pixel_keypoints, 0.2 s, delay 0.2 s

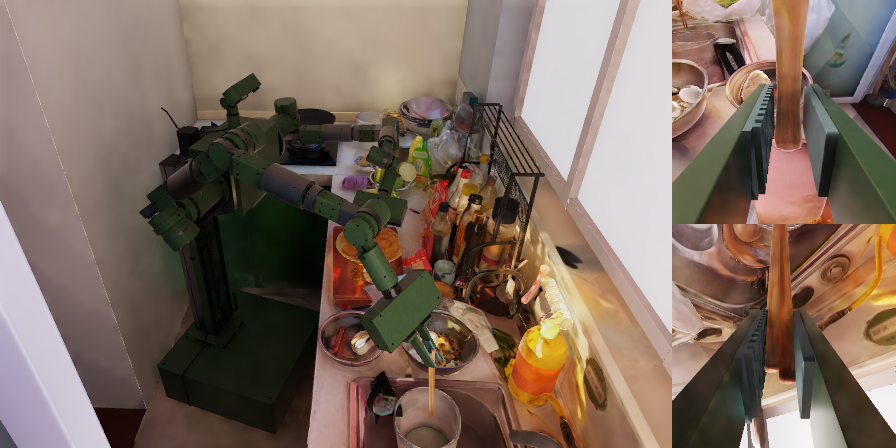R 181 253 945, 50 84 21, 70 -54 48, 14. L 90 50 1421, -32 83 -45, -94 -21 29, 17. Camera 1052, 0 -83 -56

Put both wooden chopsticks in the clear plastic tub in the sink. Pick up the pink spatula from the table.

R569684567593758571599748564 L543475500528525498534527502
